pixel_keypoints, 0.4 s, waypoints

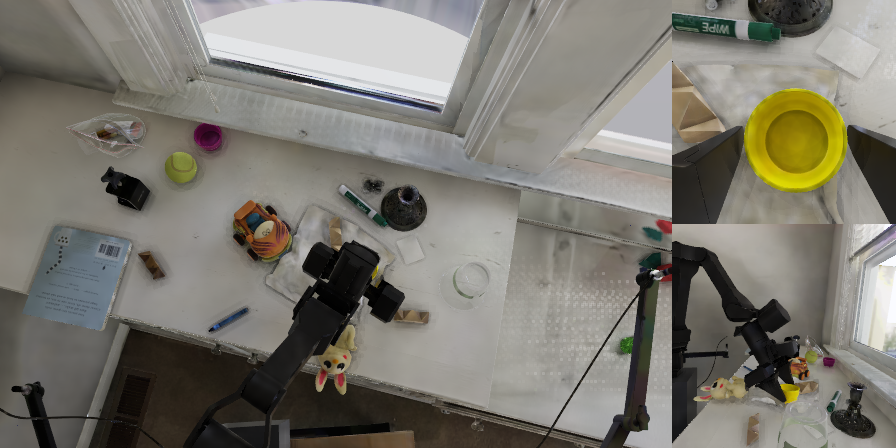R 52 86 1055, 32 -27 91, 84 52 -15, 69. Camera 1072, -1 -29 -96

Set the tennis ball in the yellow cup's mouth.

R508601487506546489549585488
